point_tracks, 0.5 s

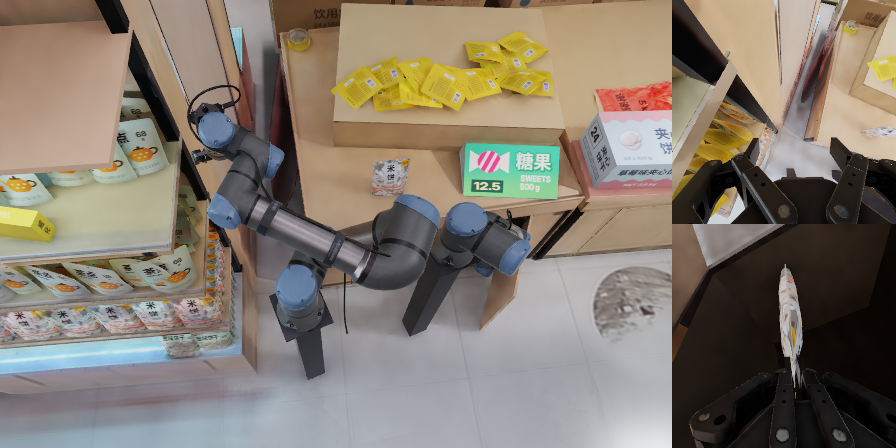R 745 41 2509, -1 -20 98, -96 -27 -6, 9. L -316 -193 1363, -19 3 98, 91 -38 19, 87. Camera 2463, 0 -46 -89
0: (490.5, 237.6, 2.392)
1: (485.9, 232.9, 2.510)
2: (480.4, 231.4, 2.508)
10: (219.4, 145.7, 1.245)
11: (239.5, 146.9, 1.373)
12: (202.4, 160.6, 1.353)

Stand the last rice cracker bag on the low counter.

0: (490.1, 239.0, 2.387)
1: (485.4, 234.5, 2.506)
2: (479.9, 233.2, 2.504)
10: (219.4, 145.7, 1.245)
11: (239.5, 146.9, 1.373)
12: (202.3, 160.6, 1.353)
